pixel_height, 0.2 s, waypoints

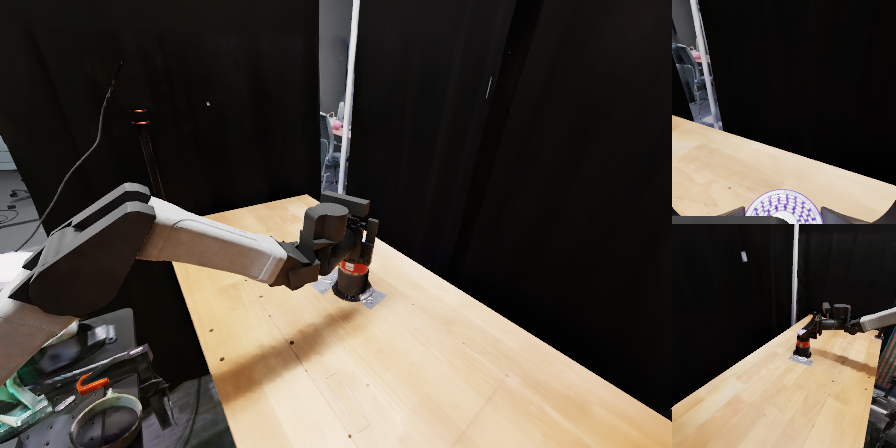R 66 346 561, 44 10 89, 89 1 -45, 63. Camera 480, 2 47 88, 100 -5 0

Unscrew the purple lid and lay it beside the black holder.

R356245130499472501494
